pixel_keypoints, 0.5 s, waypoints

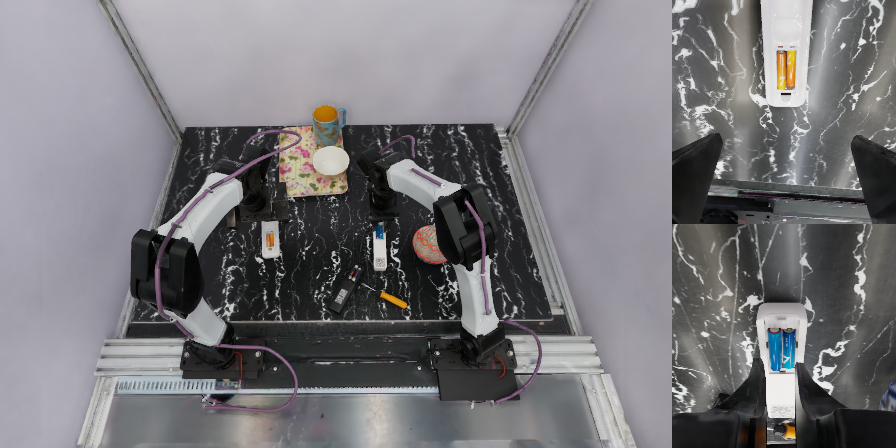R 125 6 1053, 4 40 92, 100 1 -5, 22. L -193 0 964, -1 25 97, 99 -12 4, 100. Camera 958, -1 -50 -86

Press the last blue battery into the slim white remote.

R546470488537498489548498490 L418485490451494493402503492
